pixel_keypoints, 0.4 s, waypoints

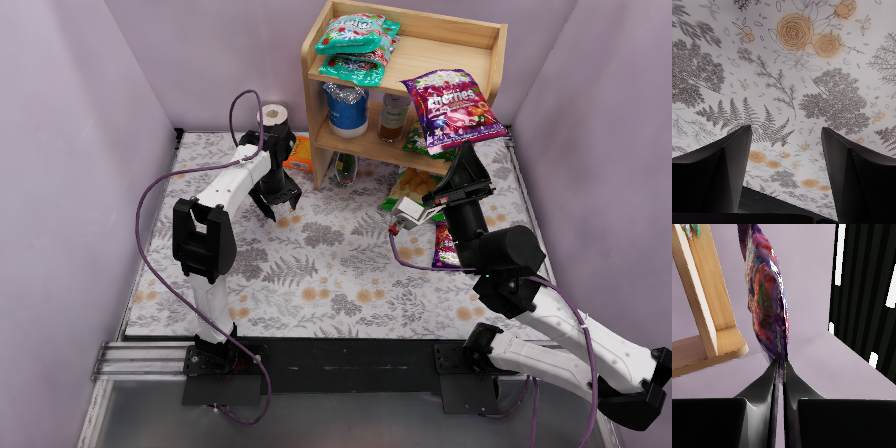R 210 -124 614, -28 -95 11, 6 -14 -99, 1. L -145 -36 990, -10 40 91, 79 -53 31, 58. Camera 951, -2 -51 -86

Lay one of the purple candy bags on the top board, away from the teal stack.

R608414565605324575608317585 L444447500457470499435490501
